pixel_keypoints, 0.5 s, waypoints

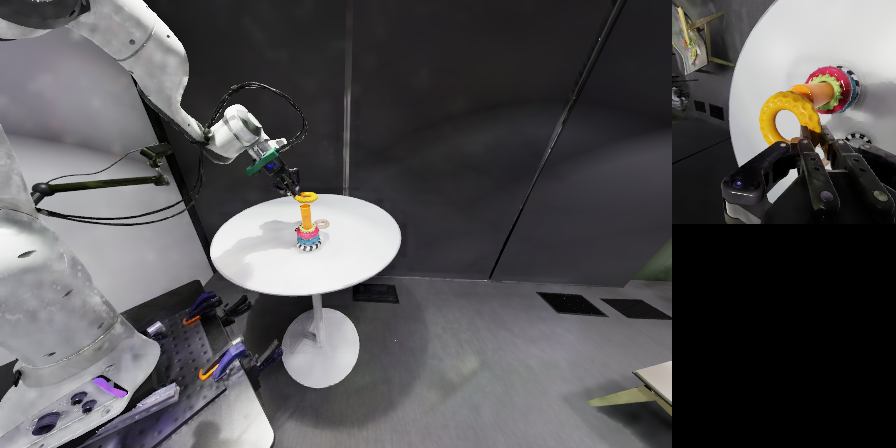R -156 -114 770, 55 77 34, -83 45 33, 14. Camera 498, -1 -87 -49

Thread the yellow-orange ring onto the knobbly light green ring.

R437420458461457464457461459
